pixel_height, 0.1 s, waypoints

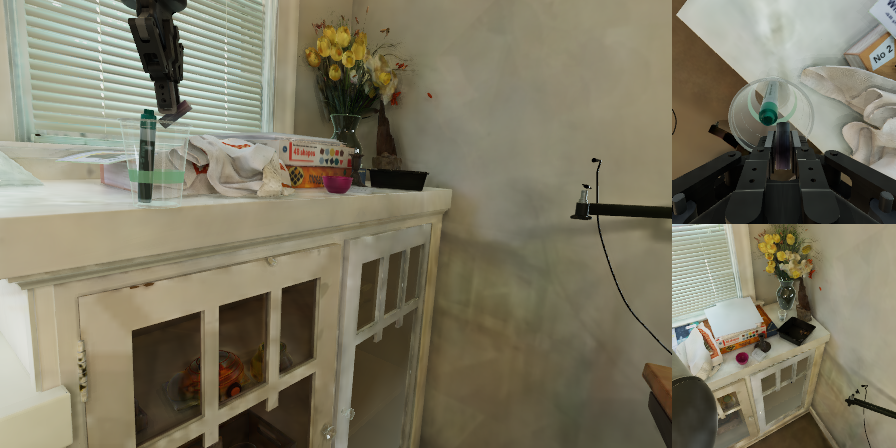R -219 -60 502, 11 99 6, -13 -4 99, 13. Camera 466, 1 17 98, 100 -6 0

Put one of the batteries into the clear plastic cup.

R155121496501502502487
